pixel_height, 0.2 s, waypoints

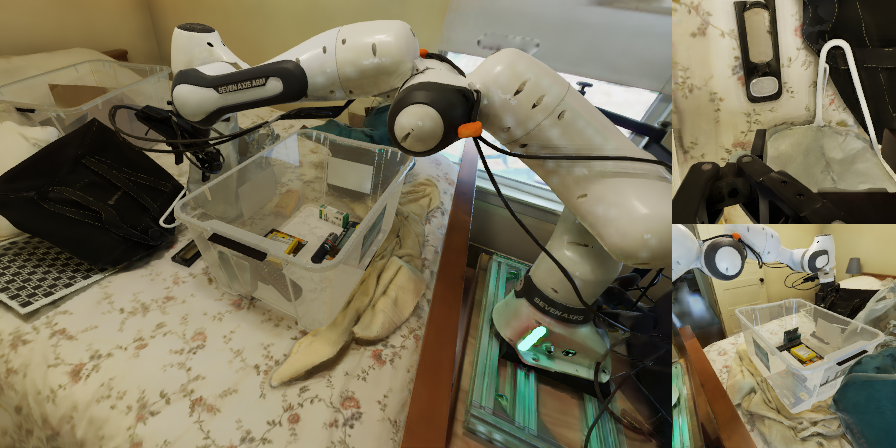R -339 436 742, -24 96 11, -86 -26 43, 82. Camera 670, 4 62 79, 100 -7 0

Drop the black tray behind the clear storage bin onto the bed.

R191153289501499499501
